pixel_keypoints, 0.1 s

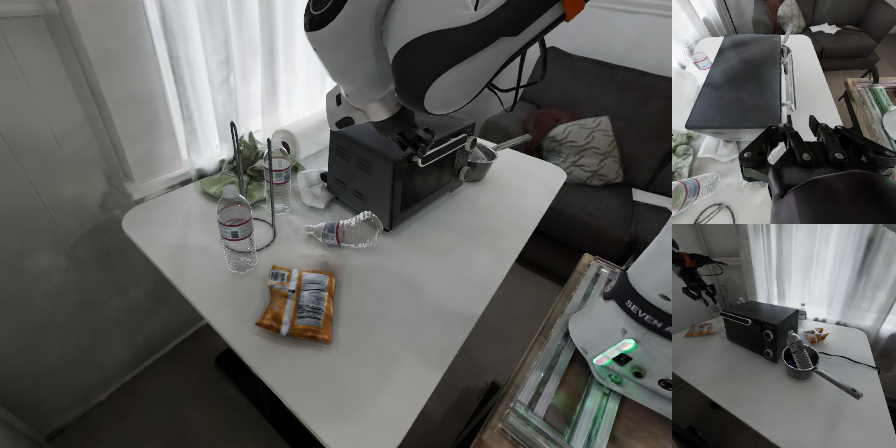R 150 -149 639, 48 26 84, 68 49 -54, 36. Camera 530, 7 -77 -63

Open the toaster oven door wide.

R557335503566378501587392507
